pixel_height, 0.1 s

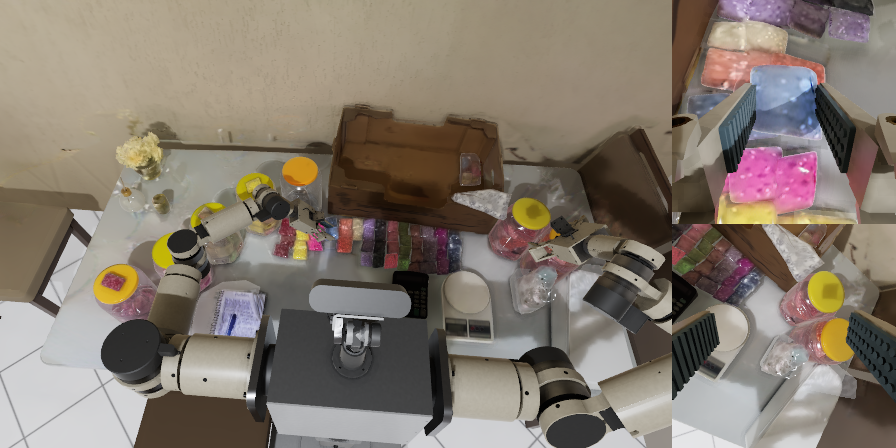R 506 819 471, 5 82 57, 83 -35 44, 76. L 7 1198 694, 61 79 7, 9 1 -100, 36. Camera 1280, 2 86 52, 100 -2 0

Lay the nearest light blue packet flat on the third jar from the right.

L333215163508495510464
